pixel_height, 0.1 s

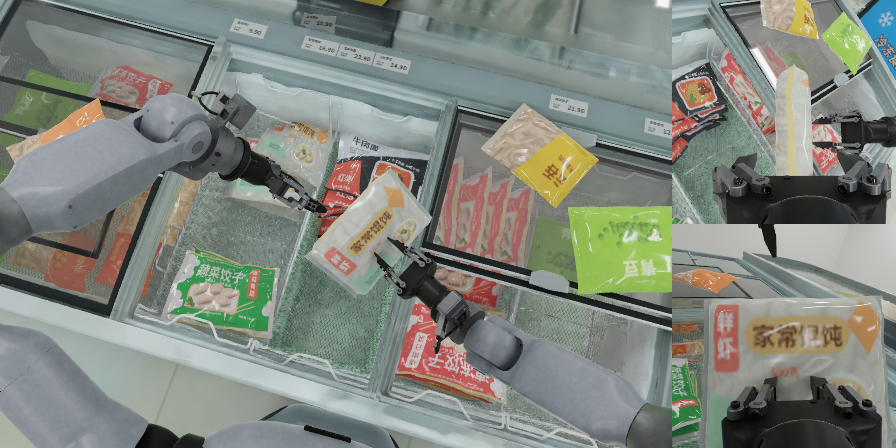R 90 1105 368, -59 32 74, 69 -27 67, 36. L -41 972 412, 66 75 -6, 50 -50 -70, 90. Camera 1254, 0 94 35, 100 0 0

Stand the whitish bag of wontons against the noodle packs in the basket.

R382246149500500500464 L318201272500500500500
